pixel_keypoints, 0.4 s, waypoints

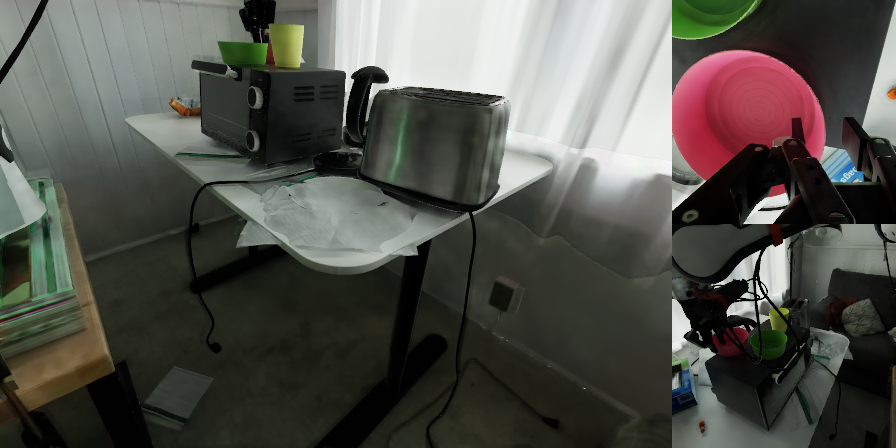R -208 -509 914, 8 93 37, -74 -19 64, 34. Camera 258, 3 -87 -48

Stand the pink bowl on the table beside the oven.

R420166507435239506422243512
